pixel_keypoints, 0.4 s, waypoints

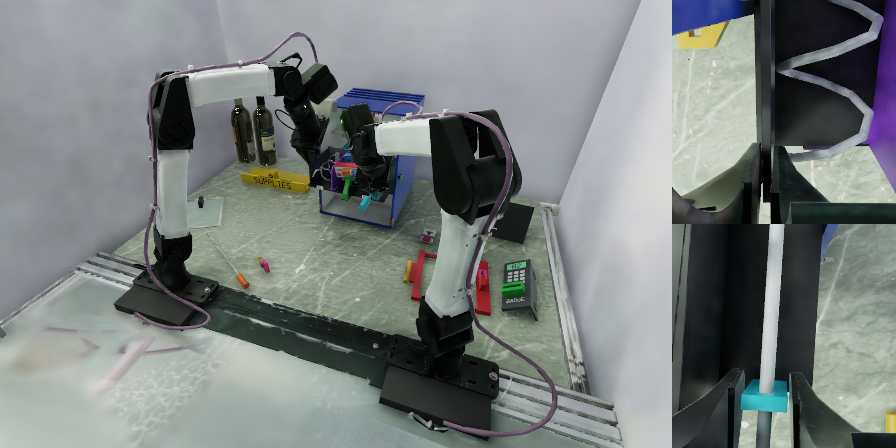R 102 -88 913, 27 11 96, 94 20 -29, 18. L -61 -167 966, 21 43 88, 91 23 -33, 4. Camera 627, 0 -82 -58

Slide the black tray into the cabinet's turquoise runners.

R533432501538446499546448505 L462365493478407497472406494
